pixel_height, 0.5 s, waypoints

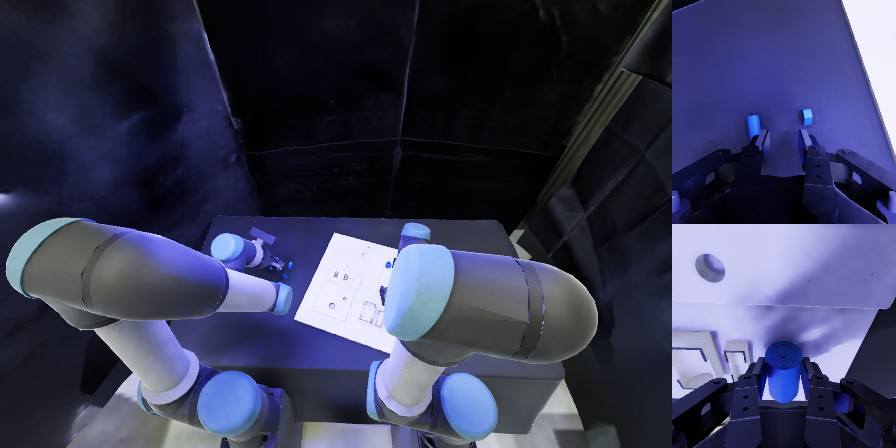R 167 894 391, -15 88 -46, 95 0 -30, 31. L -233 864 576, 24 88 41, 86 0 -51, 28. Camera 932, -2 76 65, 100 2 0

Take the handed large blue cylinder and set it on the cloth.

R390306071501520500470 L312267121501576500519
